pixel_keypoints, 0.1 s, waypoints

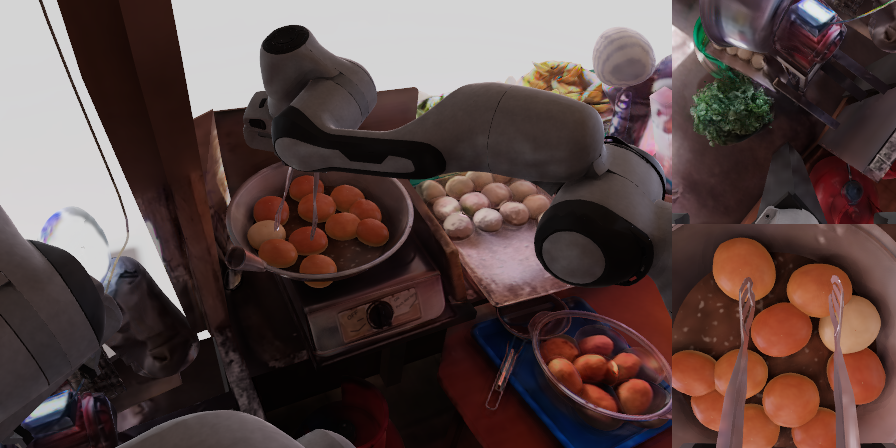R -56 -112 1066, 6 54 84, -96 -20 19, 55. L -307 195 640, 0 74 68, 50 -59 64, 78. Camera 983, 0 -74 -67

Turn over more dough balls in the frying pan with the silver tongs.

R450352488475402505437403493 L182666500256715500185820500
